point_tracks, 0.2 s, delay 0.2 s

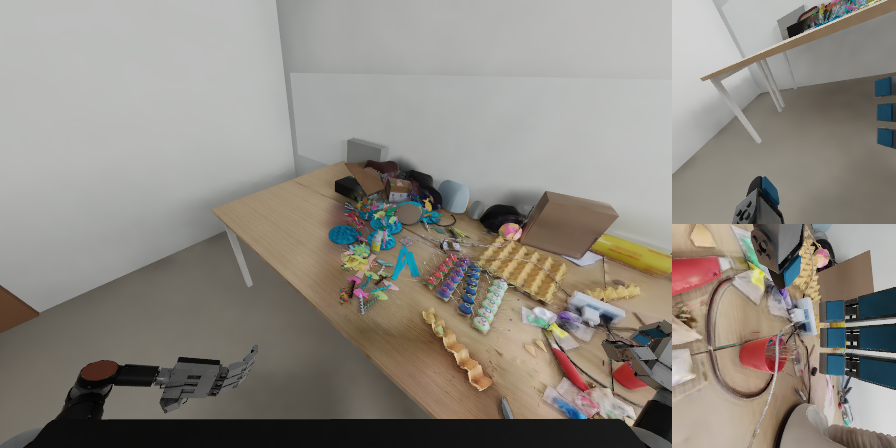R 778 324 576, 29 42 86, -95 26 20, 41, tips -99 -63 138, -102 -116 138, -77 -134 135, -50 -149 132. L -433 472 750, -28 -21 94, 96 -12 26, 144, tips -104 36 147, -157 205 127, -127 221 126, -95 235 127. Base. Camera 729, 0 -81 -58
0: (673.9, 348.3, 0.473)
1: (640.6, 343.3, 0.570)
2: (612.9, 346.6, 0.582)
3: (-0.099, -0.063, 0.138)
4: (-0.102, -0.116, 0.138)
5: (-0.077, -0.134, 0.135)
6: (-0.050, -0.149, 0.132)
10: (201.2, 391.5, 0.638)
11: (237.2, 352.7, 0.772)
12: (185.0, 365.9, 0.729)
13: (-0.104, 0.036, 0.147)
14: (-0.157, 0.205, 0.127)
15: (-0.127, 0.221, 0.126)
16: (-0.095, 0.235, 0.127)
base: (0.000, 0.000, 0.000)

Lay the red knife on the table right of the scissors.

0: (642.5, 332.5, 0.512)
1: (625.1, 342.9, 0.592)
2: (595.3, 341.8, 0.610)
6: (-0.050, -0.148, 0.131)
10: (201.2, 391.6, 0.638)
11: (237.2, 352.7, 0.772)
12: (184.9, 366.1, 0.729)
